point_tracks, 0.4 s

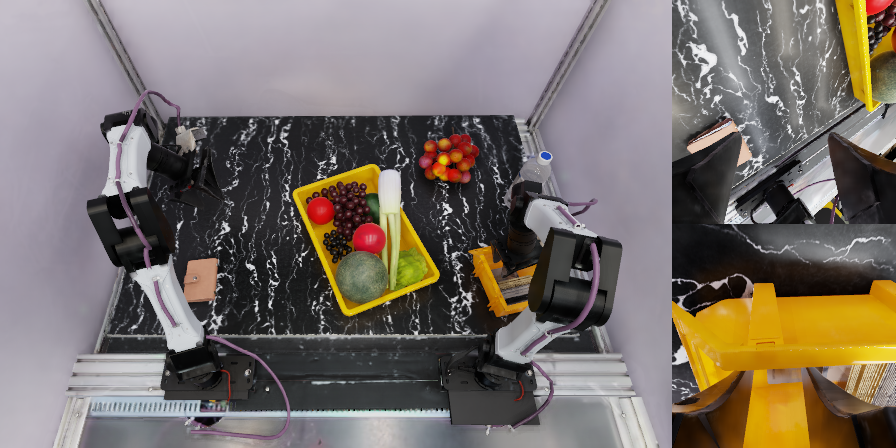R 411 104 1008, 28 51 81, 24 78 -58, 37. L -297 -61 968, 59 32 74, 80 -20 -56, 71. Camera 963, -1 -50 -86
0: (506.4, 243.4, 0.911)
1: (498.4, 256.9, 1.024)
2: (509.5, 276.6, 0.991)
10: (163.5, 177.7, 0.880)
11: (222.2, 193.6, 0.943)
12: (197.7, 202.6, 0.994)

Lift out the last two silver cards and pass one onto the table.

0: (506.7, 247.9, 0.916)
1: (497.6, 260.0, 1.031)
2: (508.5, 280.4, 0.998)
10: (163.5, 177.7, 0.880)
11: (222.3, 193.5, 0.942)
12: (197.6, 202.6, 0.994)
